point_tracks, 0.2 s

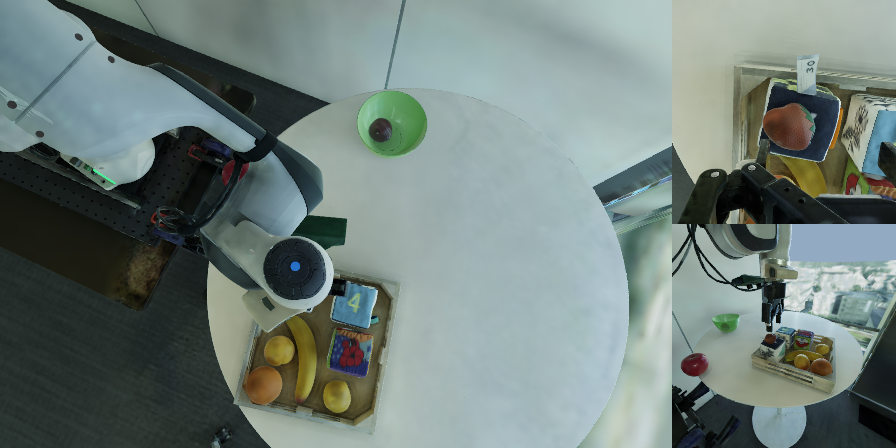R -56 115 831, -3 19 98, 99 14 0, 88. Camera 977, 0 -21 -98
0: (303.2, 281.7, 0.713)
1: (277.3, 281.6, 0.831)
2: (334.8, 289.6, 0.831)

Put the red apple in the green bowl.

0: (287.0, 255.8, 0.720)
1: (265.4, 261.2, 0.838)
2: (322.3, 268.9, 0.835)
